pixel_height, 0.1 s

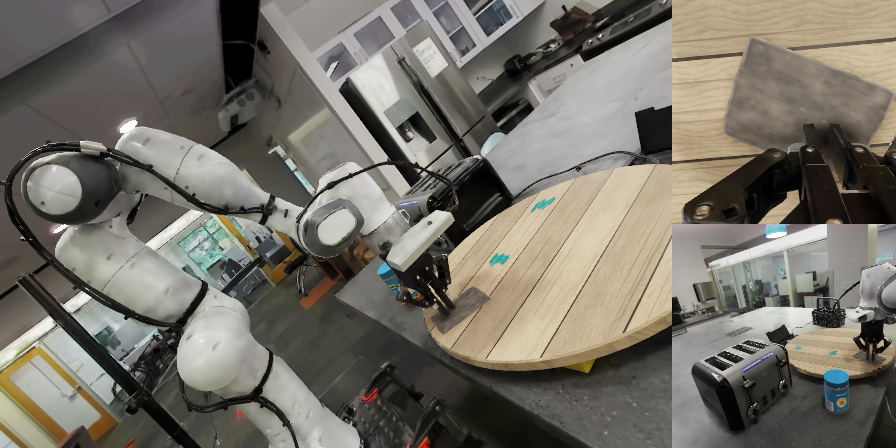R -11 362 644, 2 100 -4, -92 0 -39, 15. Camera 432, -12 15 98, 78 62 0

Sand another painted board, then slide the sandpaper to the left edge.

R455297070501499502499
